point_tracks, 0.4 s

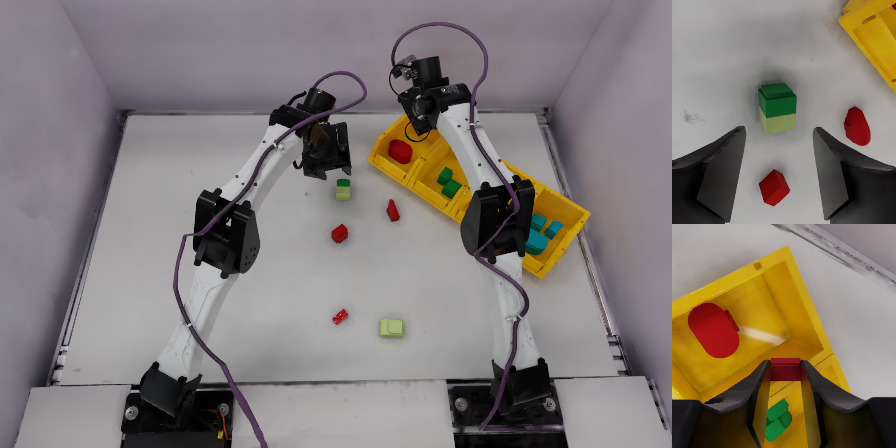R 211 -237 1098, 4 -20 98, 87 -48 -14, 23. L -1 -122 1085, 32 11 94, 94 -16 -30, 56. Camera 952, 1 -51 -86
0: (435.1, 121.7, 0.981)
1: (418.6, 126.7, 1.101)
2: (434.9, 117.4, 1.095)
10: (317.0, 158.4, 0.972)
11: (351.2, 168.0, 1.074)
12: (320.1, 174.2, 1.096)

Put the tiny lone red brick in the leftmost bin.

0: (427.2, 132.1, 1.031)
1: (417.3, 132.6, 1.149)
2: (423.4, 126.7, 1.145)
10: (321.7, 162.6, 1.000)
11: (354.9, 170.8, 1.101)
12: (325.2, 176.5, 1.124)
